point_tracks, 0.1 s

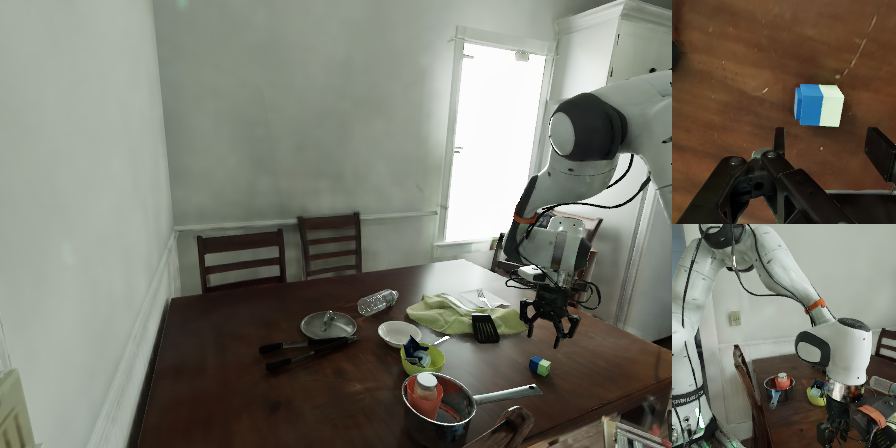R 578 325 912, -10 98 16, 65 19 -74, 63. Camera 598, 2 -97 -22
0: (551.4, 299.8, 0.892)
1: (526.6, 333.8, 0.942)
2: (559.8, 347.2, 0.881)

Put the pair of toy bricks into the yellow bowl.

0: (551.5, 301.2, 0.892)
1: (527.2, 335.4, 0.942)
2: (560.1, 348.5, 0.881)
